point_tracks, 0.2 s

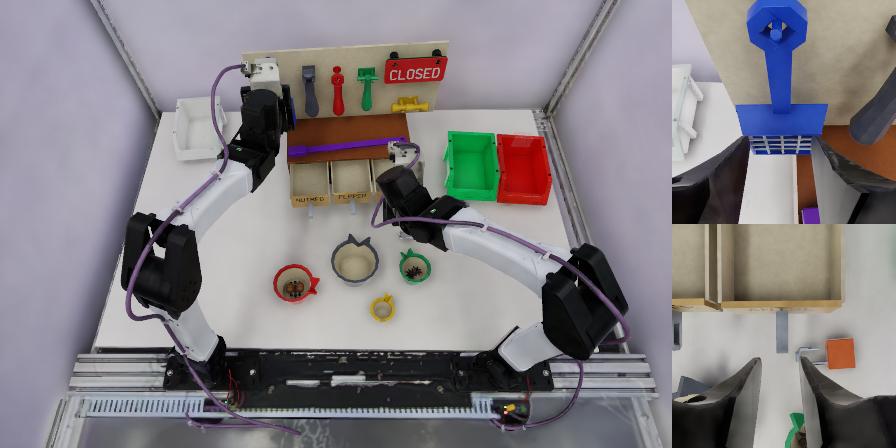R 136 -39 953, -3 -34 94, 100 -5 1, 30. L -140 -259 950, -4 -74 67, 100 -6 0, 45. Camera 957, -3 -49 -87
0: (407.4, 225.3, 0.840)
1: (386.1, 207.1, 0.953)
2: (408.4, 205.9, 0.953)
10: (269.3, 139.9, 0.870)
11: (287.3, 106.1, 0.950)
12: (258.2, 107.8, 0.950)

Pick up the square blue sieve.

0: (407.3, 225.3, 0.840)
1: (386.1, 207.1, 0.953)
2: (408.4, 205.9, 0.953)
10: (269.5, 139.4, 0.868)
11: (287.5, 105.1, 0.948)
12: (258.3, 106.8, 0.948)
